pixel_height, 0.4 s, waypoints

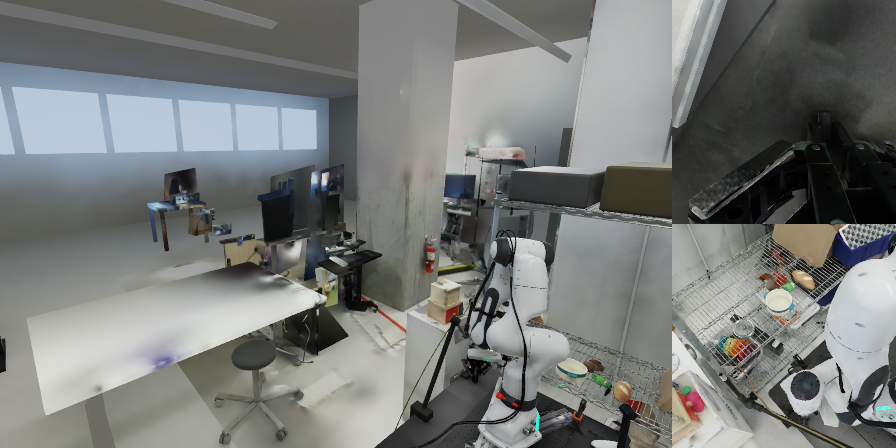R 646 1069 1362, -4 99 -9, -98 -2 17, 9. Camera 1085, 0 24 97, 100 0 0

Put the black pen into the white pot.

R482368061503501493491
